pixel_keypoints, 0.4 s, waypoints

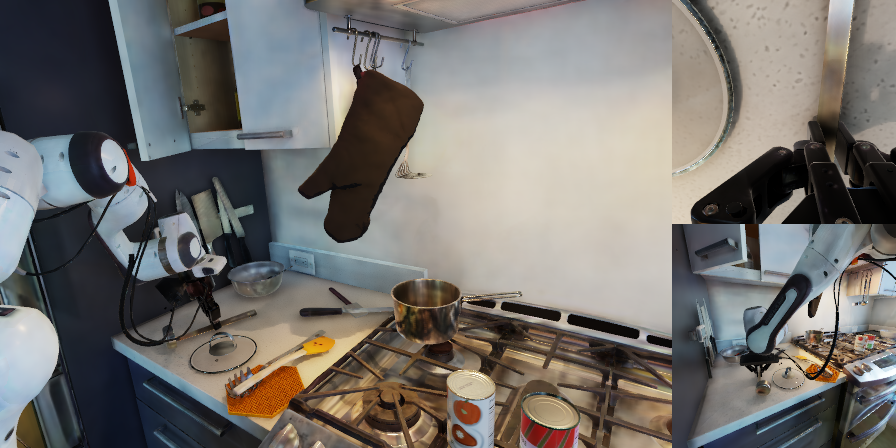R -347 289 1170, 23 91 35, -59 -16 79, 14. Camera 568, -8 -96 -26

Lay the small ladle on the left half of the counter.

R367596500384653495378645504
